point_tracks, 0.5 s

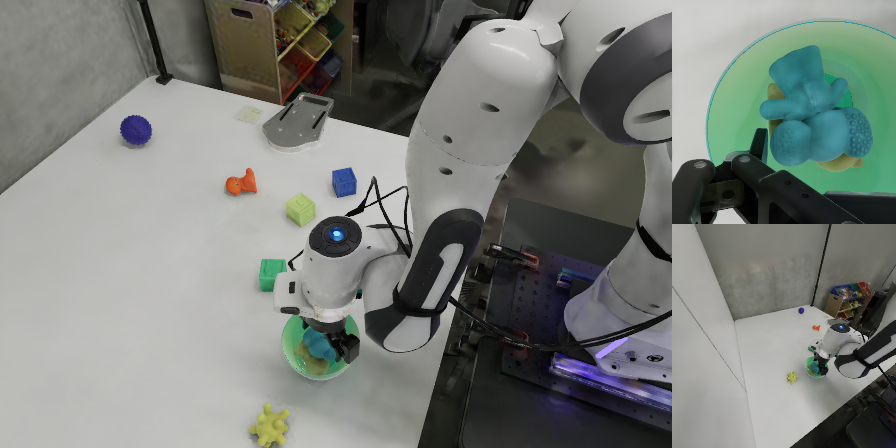R -24 225 875, -7 61 79, 70 59 -40, 87. Camera 889, 0 -65 -76
0: (326.6, 312.7, 0.781)
1: (304.6, 322.7, 0.896)
2: (343.2, 361.6, 0.853)

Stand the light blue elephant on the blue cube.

0: (324.0, 318.2, 0.800)
1: (302.9, 326.4, 0.917)
2: (340.1, 365.4, 0.873)
